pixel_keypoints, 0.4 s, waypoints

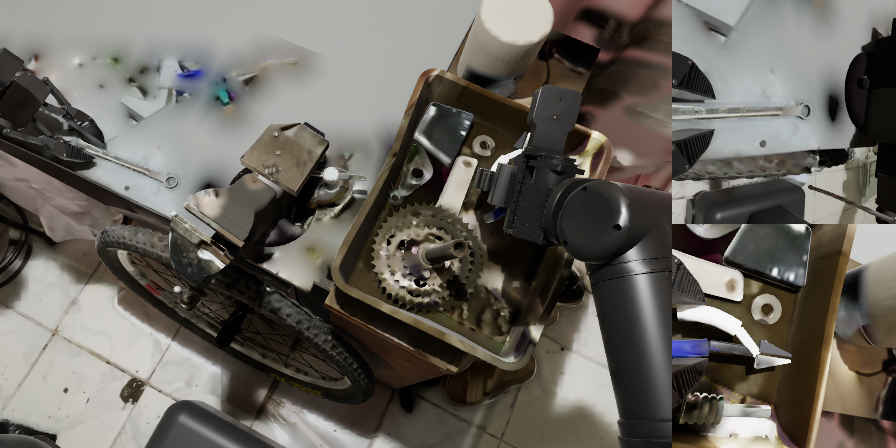R 250 -62 822, 9 -16 98, 98 21 -5, 44. L -398 -124 898, 64 50 59, -41 86 -29, 25. Camera 1569, 1 -31 -95

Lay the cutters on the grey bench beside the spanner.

R710444419661435427674430433 L186317500249406499266367501
